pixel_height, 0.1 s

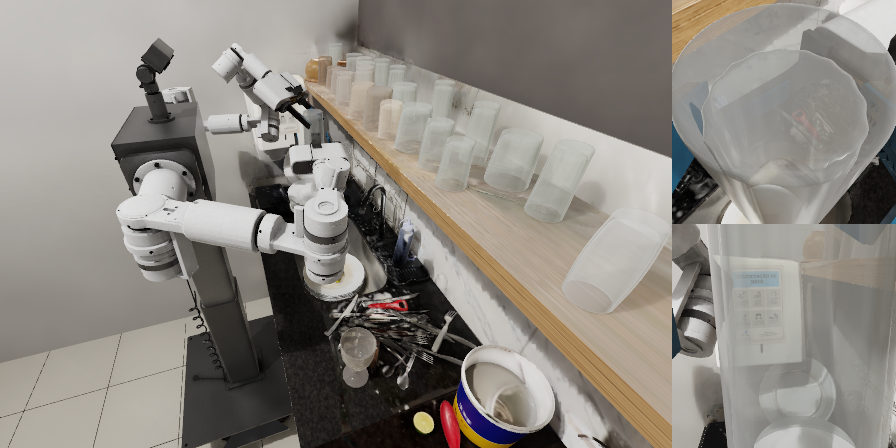R -76 371 962, -19 -11 98, 98 0 19, 93. L -68 322 964, 73 53 -42, -50 0 -87, 61. Camera 1083, 0 60 80, 100 0 0

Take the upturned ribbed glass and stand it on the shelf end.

R312136712500500500494 L314121761500500500459
